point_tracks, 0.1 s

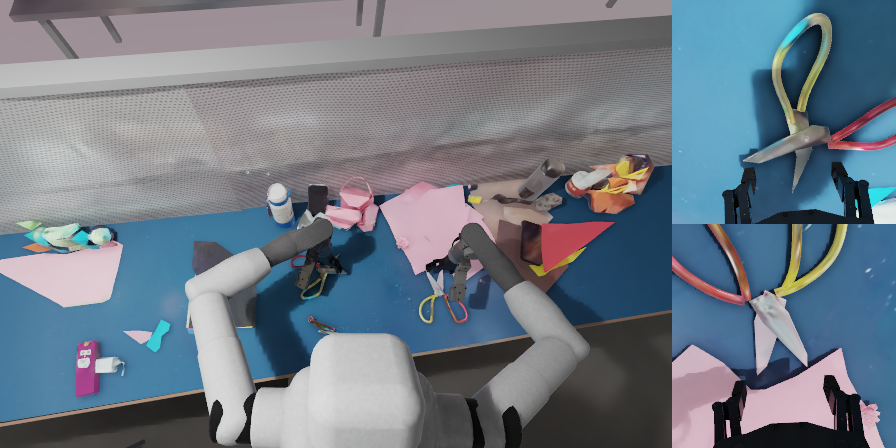R 352 156 1244, -11 41 91, -99 -9 -8, 72. L -27 139 1246, 9 45 89, -86 -42 30, 72. Camera 1256, 1 -40 -92
0: (454.6, 258.8, 1.136)
1: (453.5, 271.3, 1.248)
2: (427.0, 269.1, 1.241)
10: (323.7, 251.7, 1.139)
11: (316.4, 259.1, 1.259)
12: (339.6, 271.4, 1.232)

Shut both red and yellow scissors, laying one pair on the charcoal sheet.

0: (453.5, 259.0, 1.137)
1: (453.3, 270.9, 1.249)
2: (426.7, 270.0, 1.242)
10: (325.8, 251.1, 1.141)
11: (317.7, 257.6, 1.262)
12: (340.4, 271.1, 1.235)
